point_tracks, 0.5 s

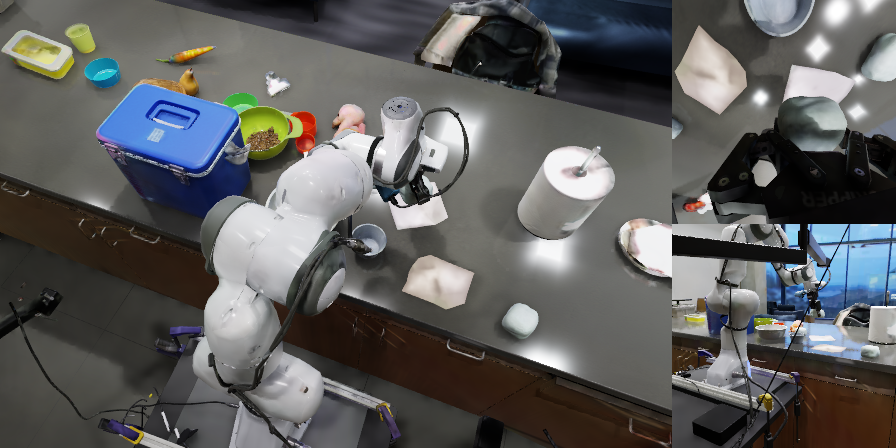R 209 -87 1193, 24 42 87, -35 -80 48, 70. Camera 1141, 0 -52 -86
0: (410.8, 166.8, 1.088)
1: (422.6, 204.4, 1.171)
2: (407.8, 178.1, 1.215)

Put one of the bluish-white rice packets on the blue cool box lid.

0: (337.7, 146.1, 1.028)
1: (354.4, 177.8, 1.125)
2: (343.4, 164.2, 1.147)
